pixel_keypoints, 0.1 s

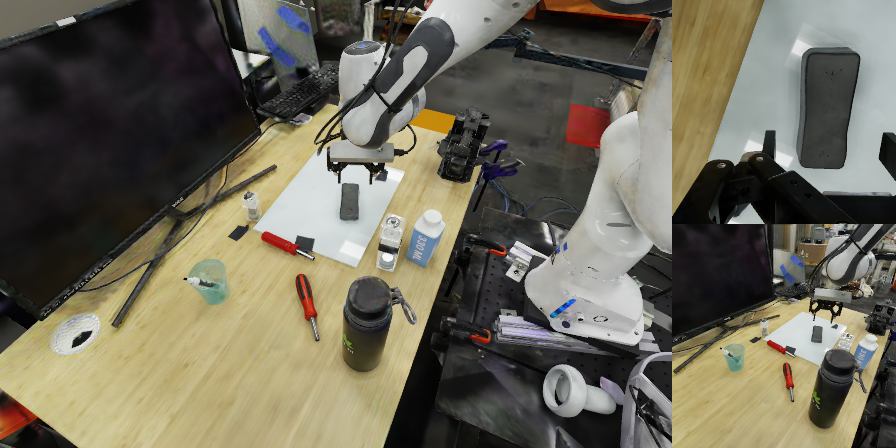R 49 -112 925, 0 63 77, -100 -4 3, 75. Camera 717, 0 -67 -74

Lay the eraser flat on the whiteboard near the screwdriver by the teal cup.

R517385518532443513500441513
